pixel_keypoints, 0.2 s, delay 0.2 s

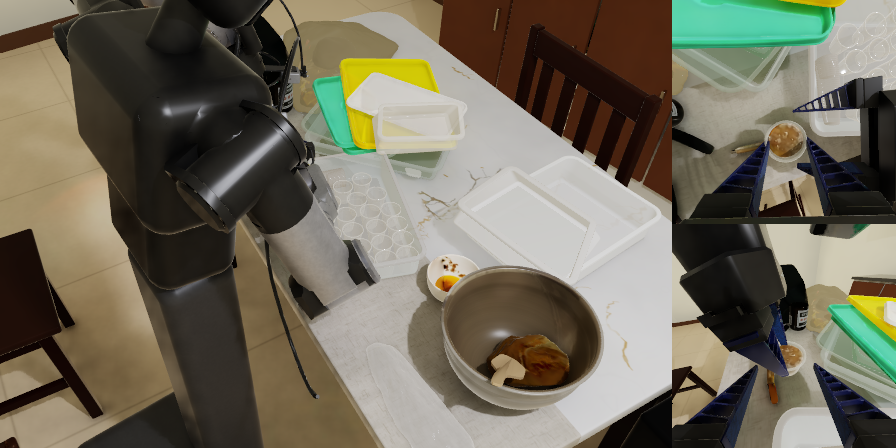R -136 -186 1460, -24 -50 83, 97 -17 18, 80. L -142 -205 1469, 36 68 64, 20 62 -76, 52. Camera 978, -1 -72 -70

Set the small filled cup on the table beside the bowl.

R449406507417379506462369507 L415303500440378502436356498
